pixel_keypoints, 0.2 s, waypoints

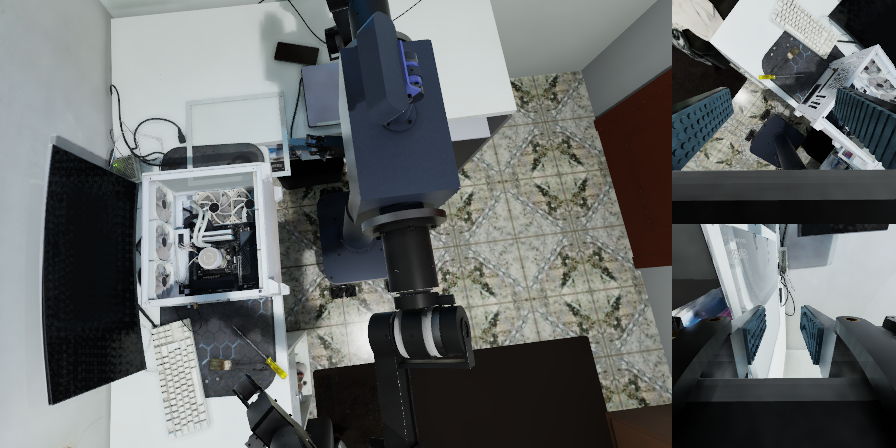R -148 -287 1292, -99 -8 12, -10 -22 -97, 33. L -130 338 675, -30 22 93, -69 -72 -6, 84. Camera 1271, 0 -21 -98

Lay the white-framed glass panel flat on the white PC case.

R492388521462391523458380516 L441795500412738500451795500
